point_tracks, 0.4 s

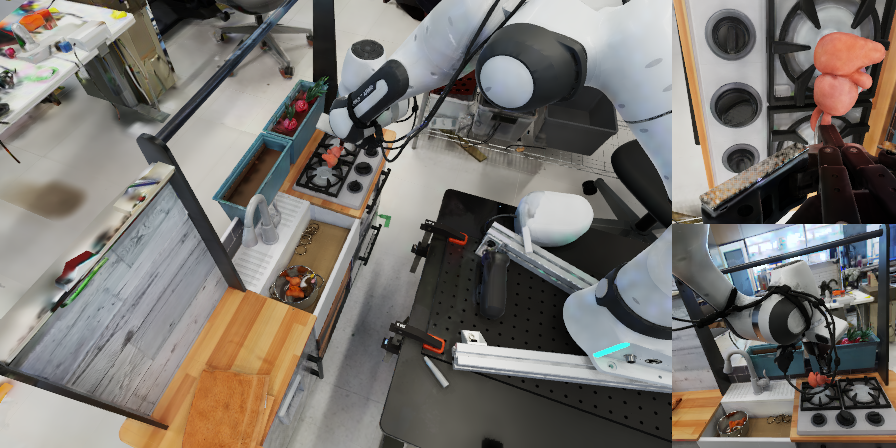R 19 -240 1099, -14 36 92, -93 -38 1, 1. Camera 1021, 0 -56 -83
0: (349.4, 115.8, 0.988)
1: (345.8, 142.8, 1.099)
2: (339.1, 140.1, 1.099)

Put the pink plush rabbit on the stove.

0: (353.6, 103.9, 1.022)
1: (349.9, 131.0, 1.133)
2: (343.6, 128.6, 1.133)
